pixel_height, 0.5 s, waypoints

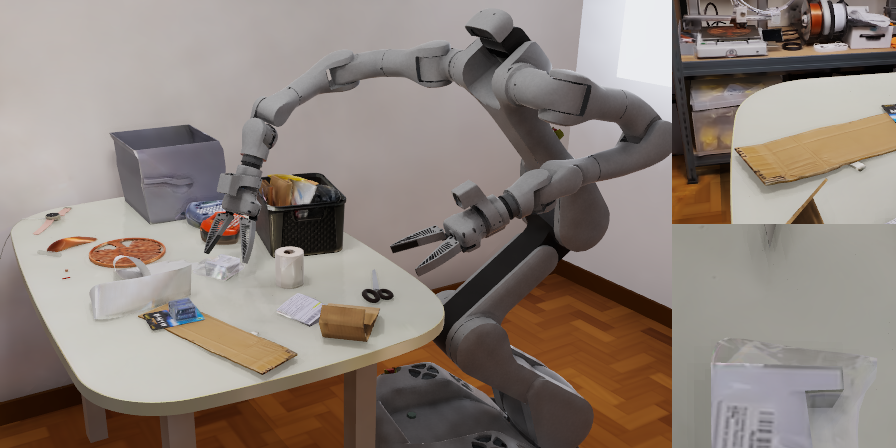R -288 792 1933, -25 87 -42, -86 0 51, 113. L 153 655 1575, -88 36 -31, -33 0 94, 119. Camera 841, 0 34 94, 100 0 0

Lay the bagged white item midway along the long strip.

R224264026500500499461 L407259186500500500501
